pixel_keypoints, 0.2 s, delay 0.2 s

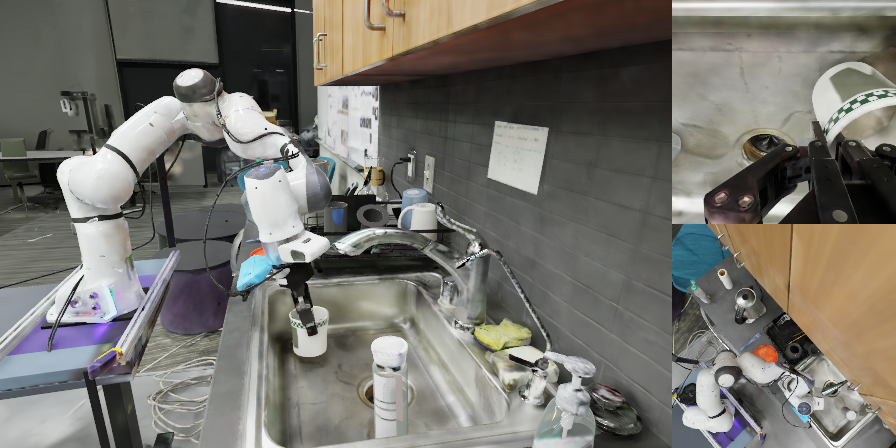R -51 218 807, 25 93 26, -15 -23 96, 8. Camera 556, -1 -95 -30

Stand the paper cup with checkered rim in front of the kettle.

R440507463459588479459583470
